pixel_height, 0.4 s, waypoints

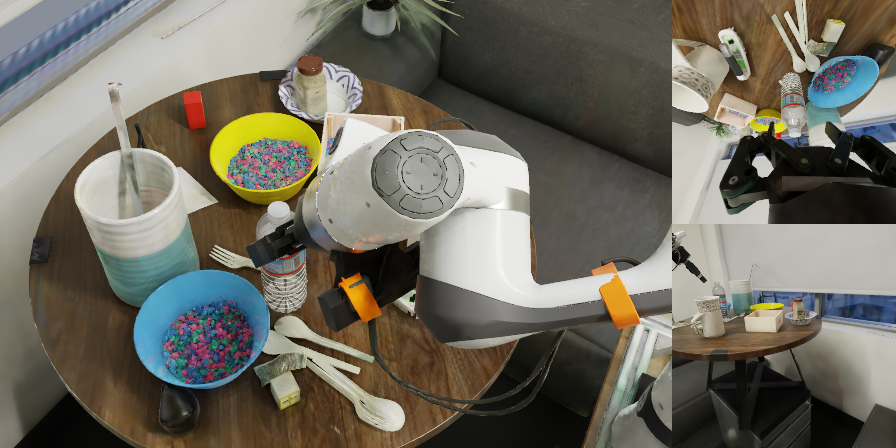R -43 688 549, -31 82 48, -84 0 -55, 89. Camera 888, 0 77 63, 100 0 0

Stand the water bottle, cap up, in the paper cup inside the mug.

R283242132500501500500
